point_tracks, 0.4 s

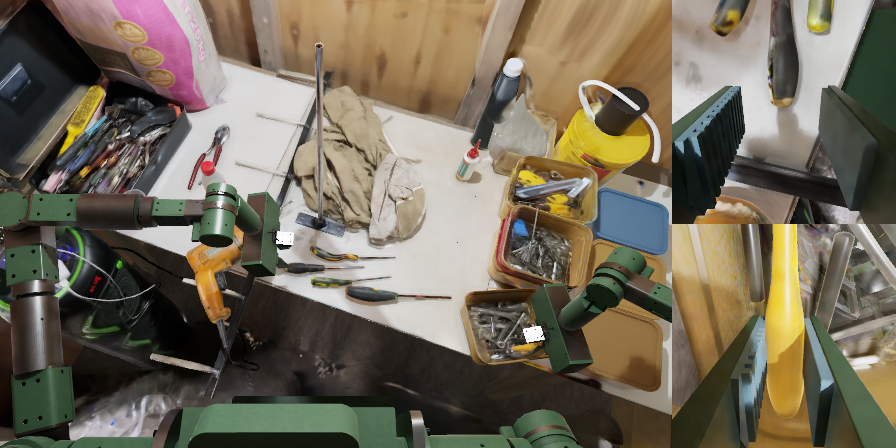R 425 260 968, -1 53 85, -7 -84 53, 17. L -119 70 1012, 26 42 87, -1 90 -44, 38. Camera 1034, 2 -43 -90
0: (560.7, 327.1, 0.866)
1: (538.9, 355.1, 0.958)
2: (533.7, 338.0, 0.978)
10: (260.4, 233.5, 0.908)
11: (281.5, 267.7, 0.999)
12: (283.0, 243.2, 1.025)

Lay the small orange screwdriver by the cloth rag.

0: (567.0, 322.5, 0.845)
1: (542.5, 347.2, 0.941)
2: (539.5, 337.7, 0.952)
10: (260.3, 233.9, 0.909)
11: (281.2, 268.1, 1.001)
12: (282.7, 243.7, 1.026)
